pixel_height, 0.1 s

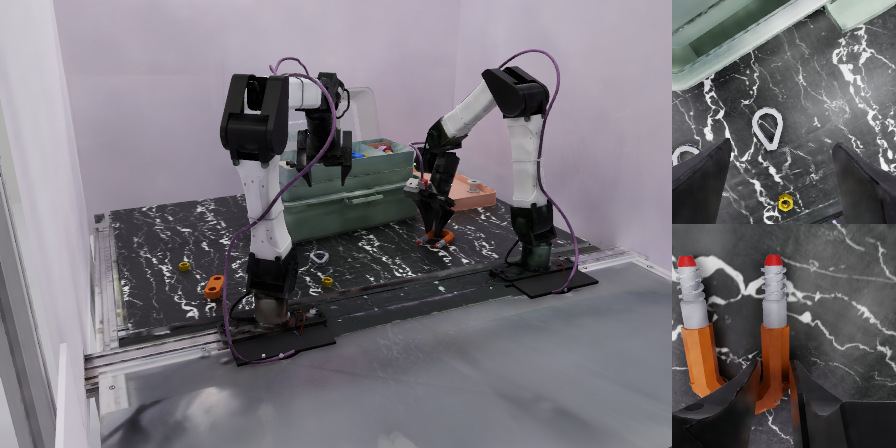R 246 565 1373, -31 87 -39, -78 0 62, 21. L -23 394 1272, 6 79 61, 100 -4 -5, 71. Camera 583, 0 37 93, 100 0 0

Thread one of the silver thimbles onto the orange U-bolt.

R432231018500500500479 L322214115488483502499
